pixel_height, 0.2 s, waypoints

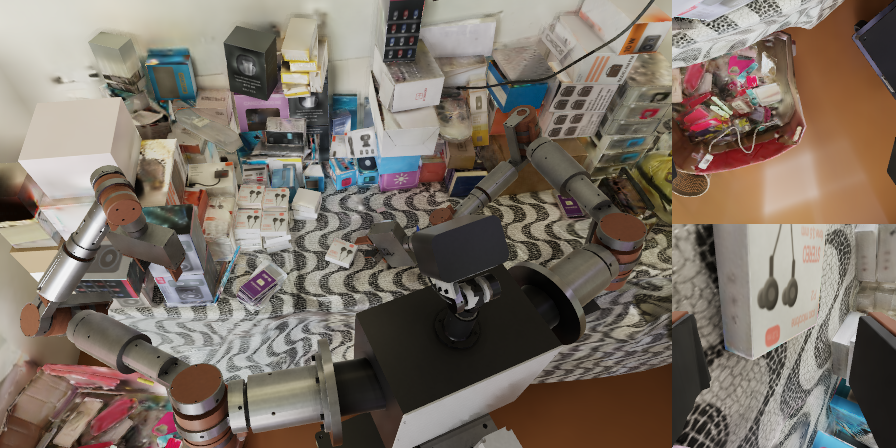R 73 1153 796, -77 56 30, -52 -83 21, 49. L -395 889 560, 2 100 -1, 94 -2 -34, 72. Camera 1210, -1 79 61, 100 1 0

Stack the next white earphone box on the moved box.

R366243079500500500523
